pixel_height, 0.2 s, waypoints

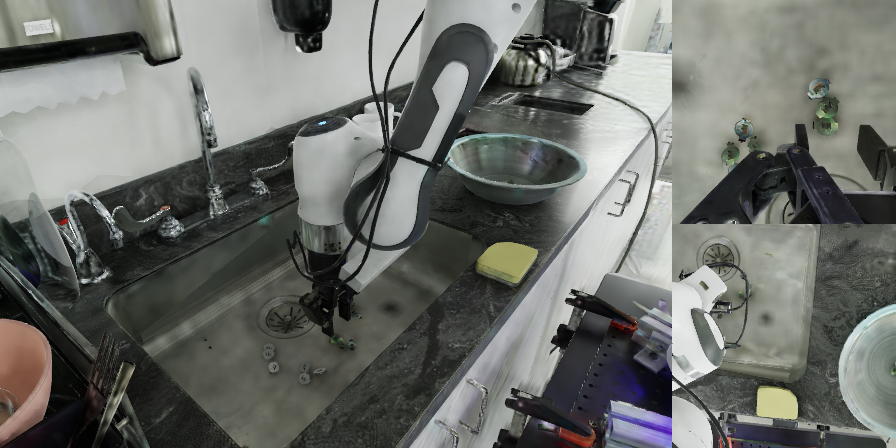R -17 524 546, 2 100 -2, -63 0 -77, 39. Camera 572, -2 52 86, 100 3 0

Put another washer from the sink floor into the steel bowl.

R333332022502501501501
